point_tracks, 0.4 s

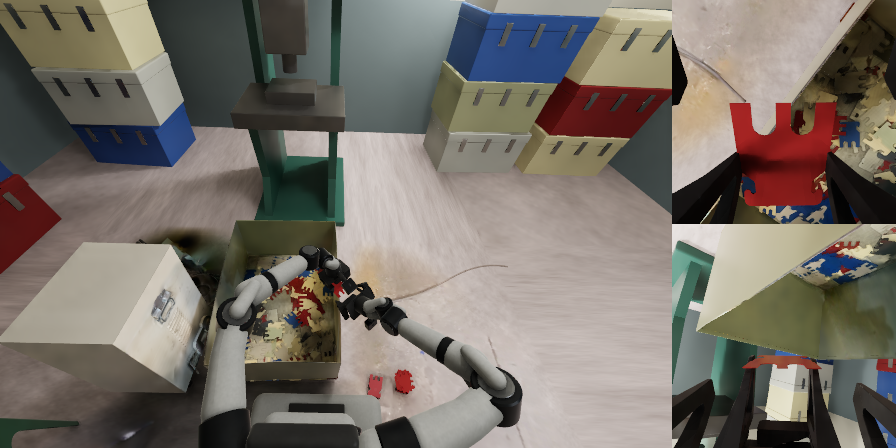R 41 260 973, -49 -10 87, -77 53 -37, 88. L 6 236 1018, 15 73 67, -78 51 -38, 52. Camera 1349, 3 -69 -72
0: (366.3, 307.2, 0.869)
1: (358.0, 286.1, 0.993)
2: (335.8, 304.6, 0.953)
10: (332.6, 266.1, 0.937)
11: (330.0, 291.3, 1.004)
12: (344.7, 280.1, 1.032)

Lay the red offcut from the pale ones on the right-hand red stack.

0: (366.3, 307.3, 0.869)
1: (358.2, 285.9, 0.993)
2: (335.6, 304.7, 0.953)
10: (333.7, 266.2, 0.926)
11: (332.2, 290.8, 0.995)
12: (344.5, 281.1, 1.019)
